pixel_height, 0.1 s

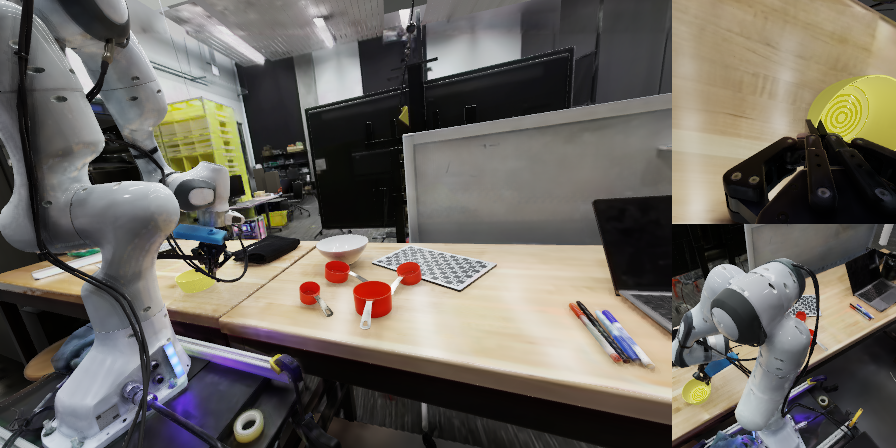R -435 299 793, -26 97 3, -96 -26 9, 4. Camera 337, -3 23 97, 99 13 0

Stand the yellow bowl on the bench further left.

R213275036500500500496
